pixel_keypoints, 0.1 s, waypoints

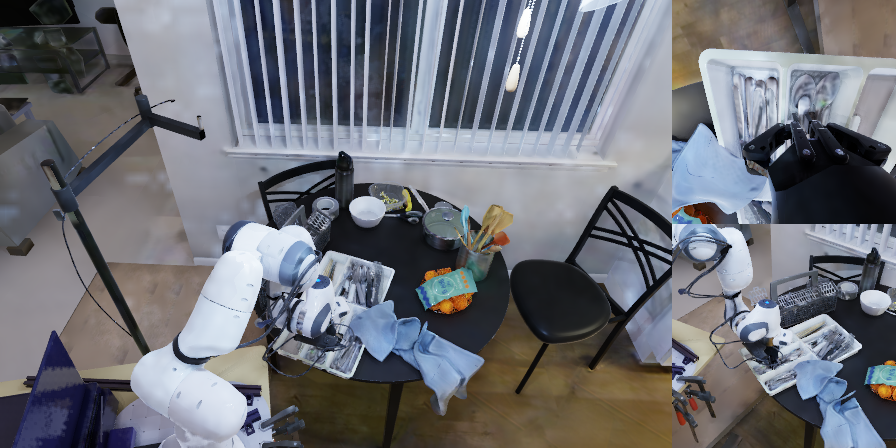R -36 423 1576, 4 74 67, -94 -19 28, 16. Camera 1399, 0 -73 -68

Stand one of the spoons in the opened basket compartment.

R487638478492671480486669477
